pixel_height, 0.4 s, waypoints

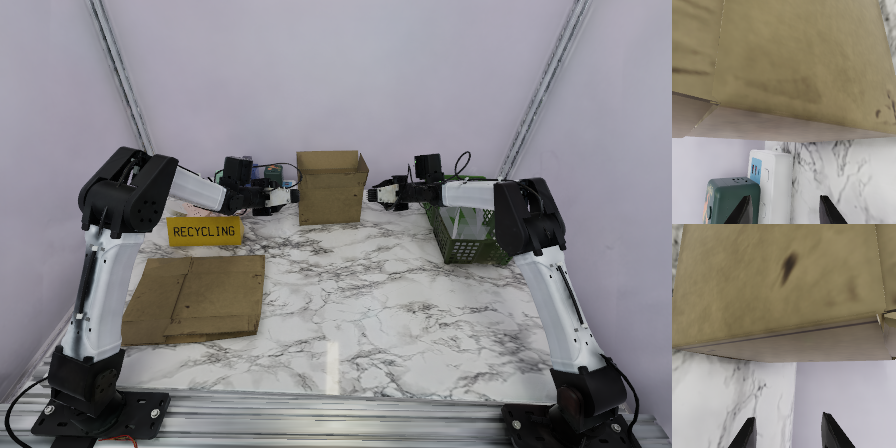R 154 556 811, -69 46 55, -10 -82 56, 37. L -131 554 772, 56 45 69, 9 80 -59, 37. Camera 640, 3 64 77, 100 -5 0

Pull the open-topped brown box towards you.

R371191086500501501500 L288195083499500500501
